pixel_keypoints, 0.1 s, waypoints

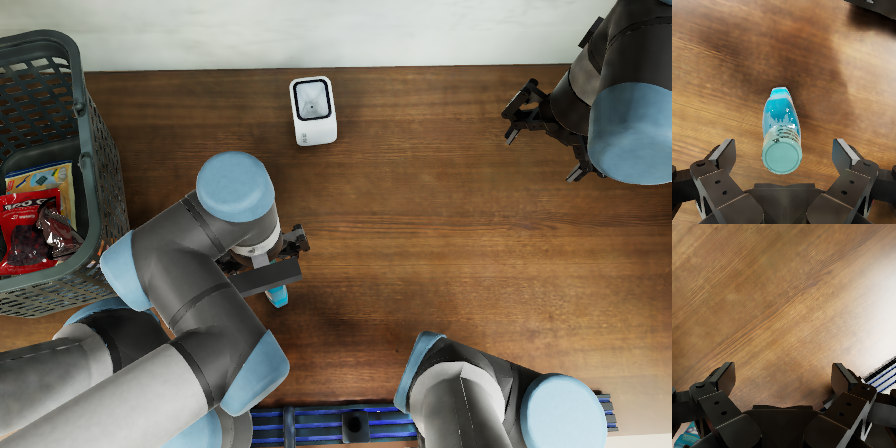R 277 -92 641, -2 37 93, 79 58 -21, 85. L -115 65 764, -3 37 93, -95 28 -14, 85. Camera 894, 2 -37 -93

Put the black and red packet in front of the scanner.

R750319500 L417510456392568462460536464
